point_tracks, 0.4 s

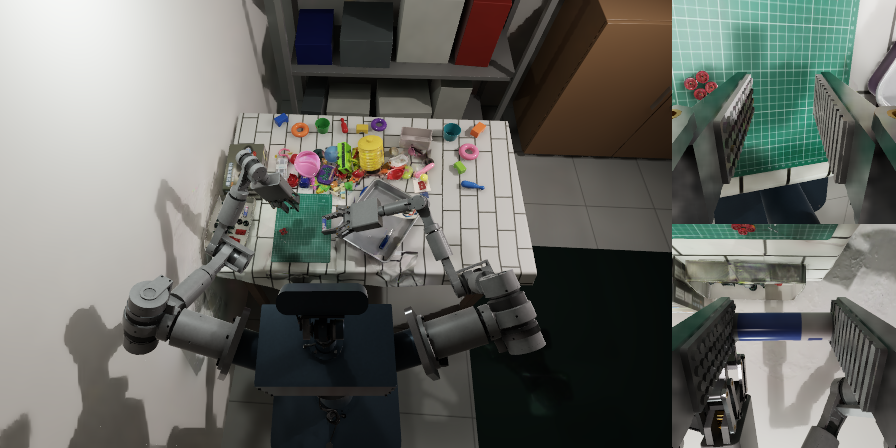R -34 3 1327, -89 22 39, 1 88 -48, 47. L -158 -57 1365, 31 40 86, 95 -15 -28, 31. Camera 1321, -2 -47 -88
0: (358.2, 217.1, 1.280)
1: (326.3, 216.4, 1.343)
2: (326.2, 233.6, 1.311)
10: (276.5, 192.1, 1.262)
11: (298.2, 206.9, 1.358)
12: (285.0, 209.1, 1.372)

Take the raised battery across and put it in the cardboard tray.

0: (358.1, 217.2, 1.280)
1: (326.3, 217.3, 1.342)
2: (326.2, 232.9, 1.312)
10: (297.1, 200.4, 1.199)
11: (322.6, 215.4, 1.285)
12: (308.8, 218.7, 1.305)
